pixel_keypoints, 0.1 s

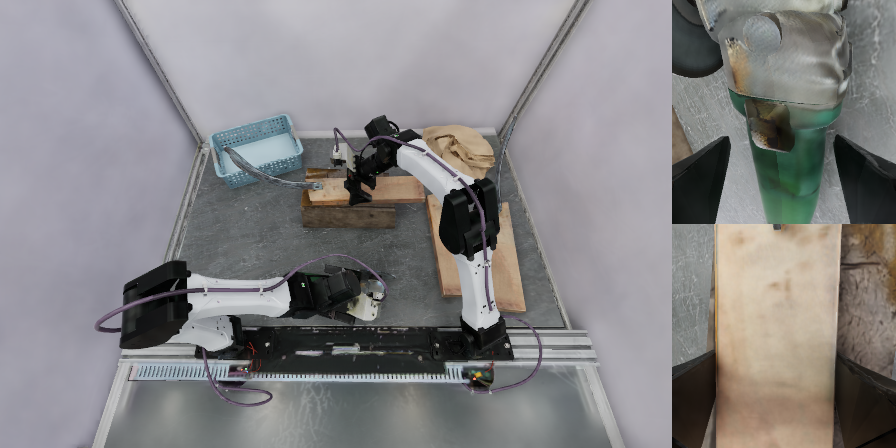R 45 -102 905, -69 35 64, 1 -87 49, 81. L 6 172 825, 44 8 89, -15 99 -1, 78. Camera 855, -3 -49 -87

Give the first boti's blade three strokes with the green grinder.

R546425509516465522516441501 L481603515500619513505571513
